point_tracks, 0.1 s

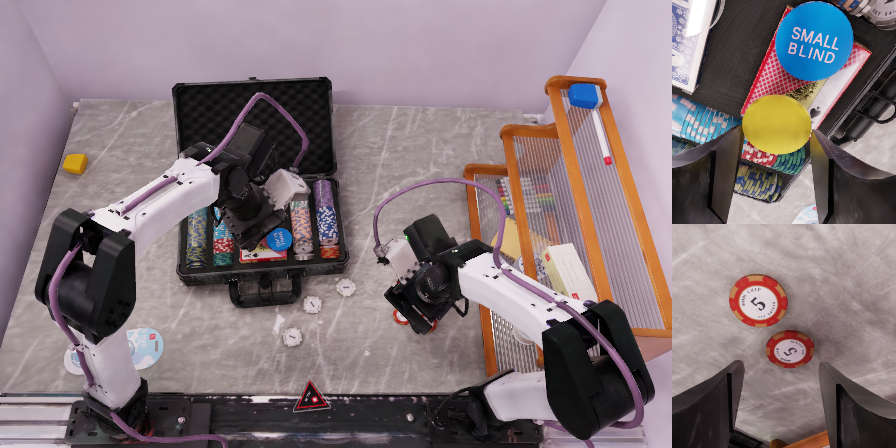R 169 174 978, -19 37 91, 68 -61 40, 54. L -167 19 979, 20 35 92, 51 76 -40, 49. Camera 953, 5 -52 -86
0: (449.9, 300.3, 0.869)
1: (412.9, 328.8, 0.963)
2: (436.6, 302.4, 0.992)
10: (223.0, 210.5, 0.870)
11: (256.3, 248.2, 0.966)
12: (240.3, 220.3, 0.993)

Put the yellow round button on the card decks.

0: (450.0, 300.2, 0.869)
1: (413.1, 328.7, 0.963)
2: (436.5, 302.6, 0.992)
10: (222.1, 209.9, 0.870)
11: (254.9, 244.6, 0.968)
12: (242.3, 222.7, 0.991)
